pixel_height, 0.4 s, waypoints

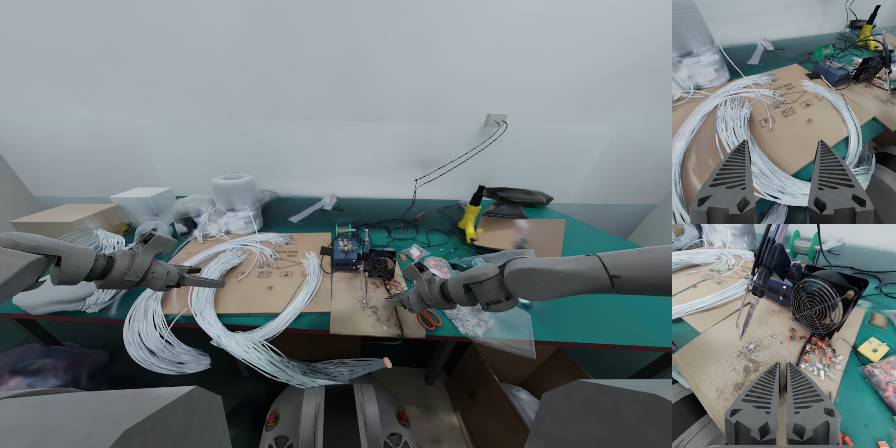R 202 554 468, -37 76 53, 82 0 57, 11. L -403 442 455, 35 71 62, 88 0 -48, 119. Base. Camera 586, 1 47 88, 100 -1 0

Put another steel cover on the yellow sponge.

R392299032500500500499 L209277144 B500500500
